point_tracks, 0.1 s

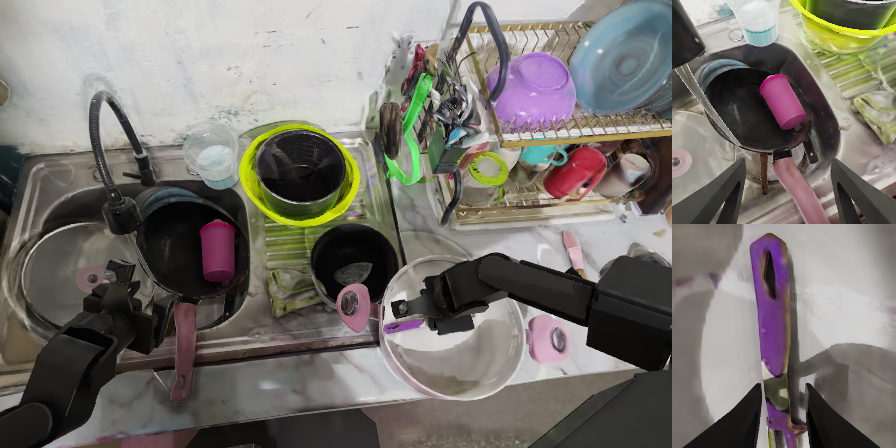R 182 177 820, -15 46 88, -17 -88 43, 29. L -286 109 673, 17 -36 92, 95 29 -7, 60. Camera 823, 7 -44 -89
0: (456.3, 296.9, 0.714)
1: (434.8, 329.1, 0.809)
2: (427.9, 303.9, 0.830)
10: (102.0, 340.1, 0.563)
11: (177.2, 301.2, 0.670)
12: (130.2, 285.9, 0.676)

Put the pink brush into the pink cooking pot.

0: (456.2, 295.3, 0.714)
1: (434.8, 328.0, 0.809)
2: (427.9, 302.4, 0.830)
10: (102.0, 340.1, 0.563)
11: (177.3, 301.2, 0.670)
12: (129.9, 285.8, 0.676)
